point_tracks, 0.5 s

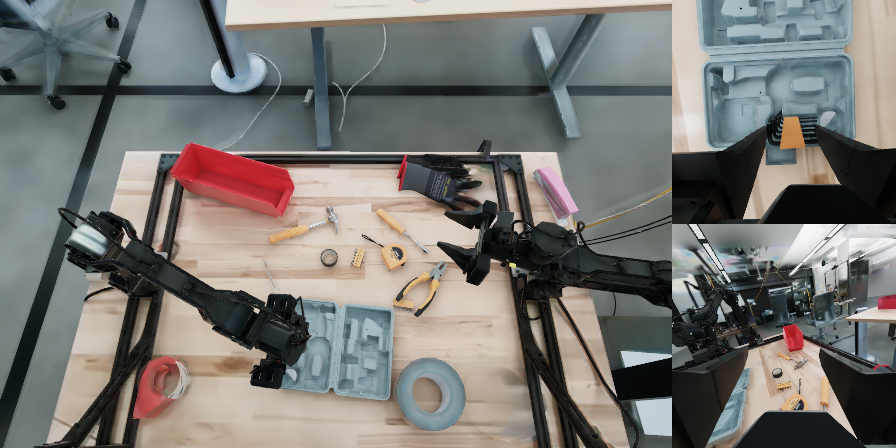R 227 12 883, -94 -32 11, 32 -72 61, 80. L -105 269 942, 32 44 84, -13 90 -42, 60. Camera 1014, -2 -43 -90
0: (504.3, 248.9, 0.869)
1: (442.7, 248.5, 0.852)
2: (450.4, 212.9, 0.914)
10: (262.7, 334.1, 0.841)
11: (284.8, 365.4, 0.925)
12: (291.3, 328.5, 0.959)

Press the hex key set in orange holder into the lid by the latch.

0: (504.4, 248.9, 0.869)
1: (442.8, 248.4, 0.852)
2: (450.4, 212.8, 0.913)
10: (266.8, 336.7, 0.859)
11: (288.2, 363.8, 0.946)
12: (293.5, 333.5, 0.974)
